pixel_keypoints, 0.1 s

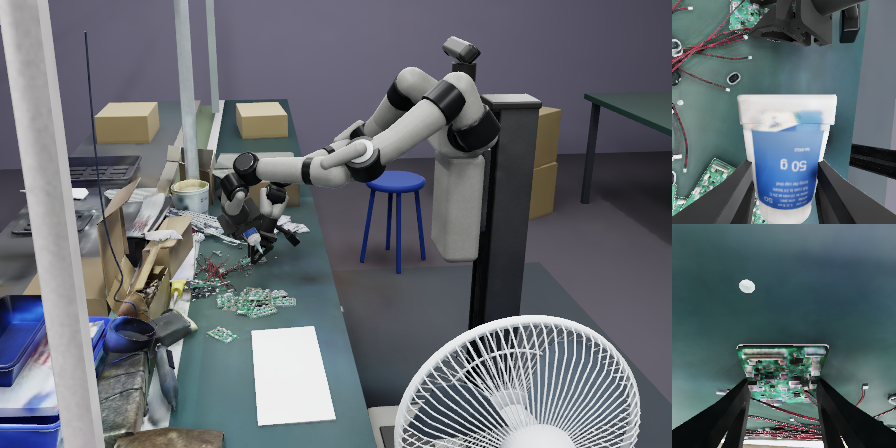R -239 96 2132, -38 90 21, 27 32 -91, 43. L -221 27 1925, 25 53 81, 84 -53 9, 35. Camera 834, 0 -94 -34

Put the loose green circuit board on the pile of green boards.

R433492500417543497420553502 L399478499423508500409522500
